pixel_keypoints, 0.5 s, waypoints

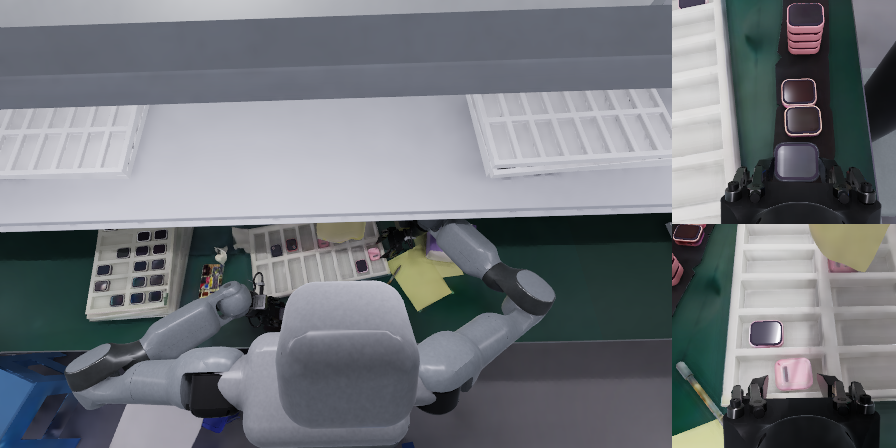R 163 98 1348, -44 44 78, -21 -90 39, 58. L -180 318 1266, 42 34 84, 2 92 -38, 50. Camera 1343, -2 -39 -92

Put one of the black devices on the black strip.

R561519500546551502541527499 L430632502450652504450627500
